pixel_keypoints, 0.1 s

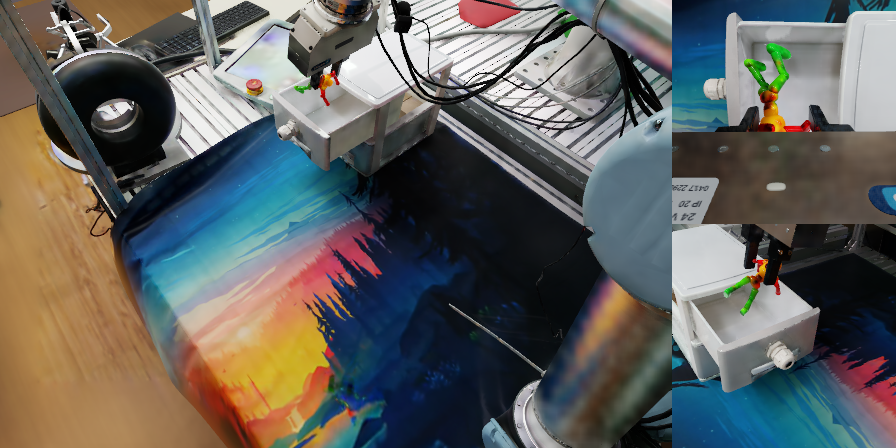R -20 -263 760, -18 43 88, 75 -53 41, 41. Camera 713, 3 -58 -81

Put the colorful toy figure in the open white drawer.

R501221532480308533498294523
